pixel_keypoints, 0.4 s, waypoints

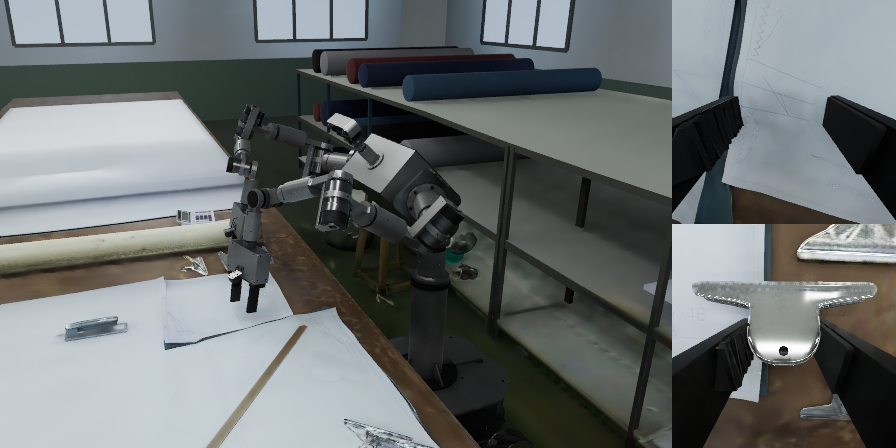R -329 104 1937, -24 94 25, -38 -33 86, 48. L -257 217 1641, -14 96 23, -66 -27 70, 72. Base. Camera 825, 0 -94 -34

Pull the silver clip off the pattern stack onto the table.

R400492542396543554395540533 L413556500399608500418626500 B500500499
